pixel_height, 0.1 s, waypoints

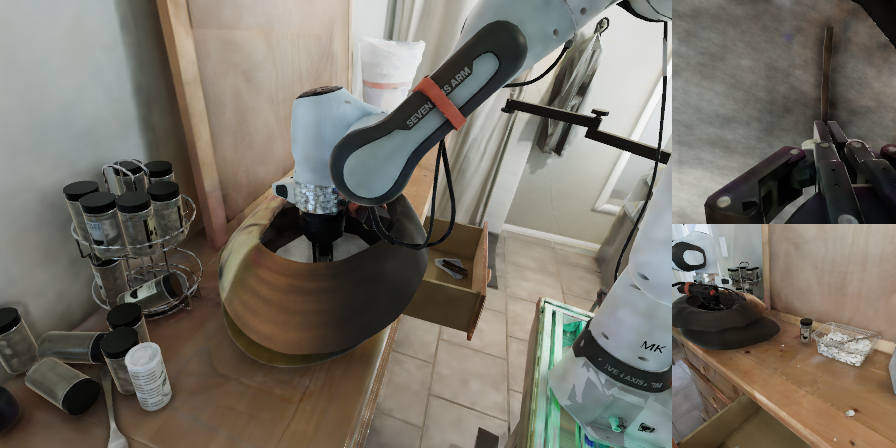R 6 469 530, 7 99 -7, 10 -8 -99, 4. Camera 789, 3 53 85, 100 -6 0

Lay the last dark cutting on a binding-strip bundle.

R325256390500498499496
